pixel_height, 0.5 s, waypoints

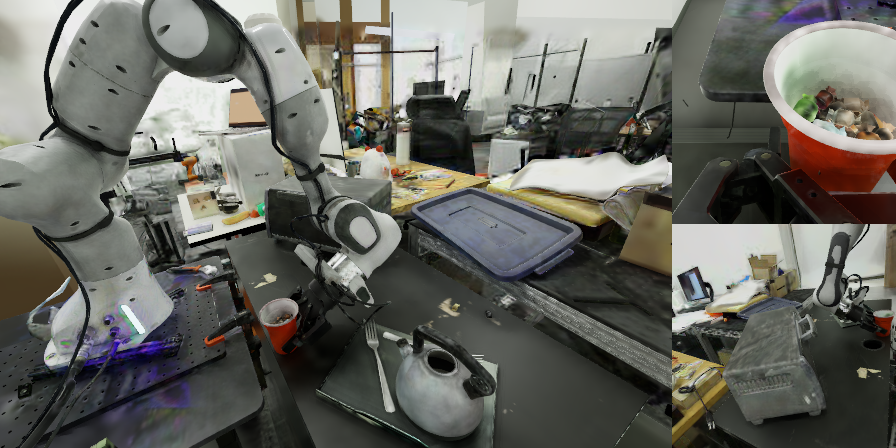R -154 454 430, -75 50 -43, -50 0 87, 67. Camera 485, -3 42 91, 100 8 0

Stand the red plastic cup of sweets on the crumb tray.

R277325068495500510499
